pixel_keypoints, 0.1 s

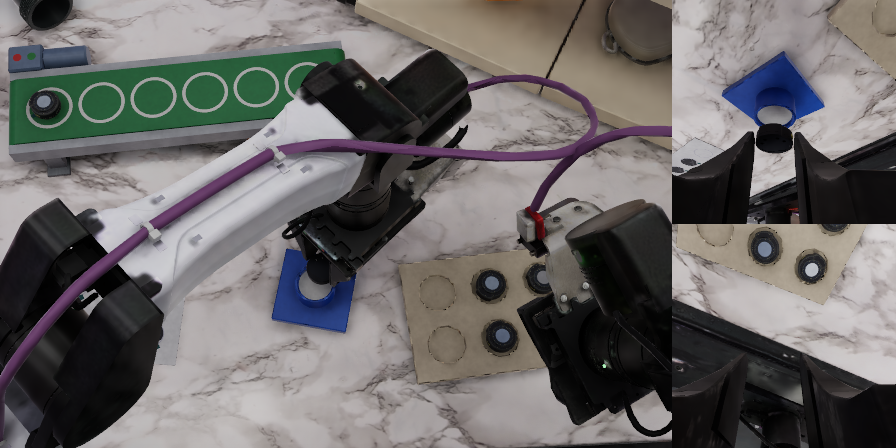R 210 126 740, -17 7 98, 87 -46 18, 43. L -6 33 825, 1 34 94, 70 67 -25, 28. Camera 853, 1 -35 -94

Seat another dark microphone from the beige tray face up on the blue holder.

R817741503710746502774689503 L488491499495571503480548494
